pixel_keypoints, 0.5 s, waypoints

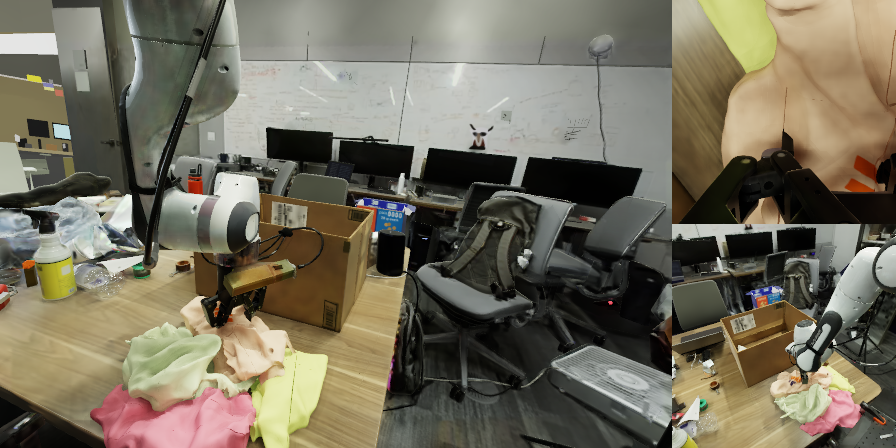R -225 235 619, -10 96 27, -69 13 -71, 48. Camera 464, 9 -96 -26

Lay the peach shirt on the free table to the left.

R403590519408656495397664543
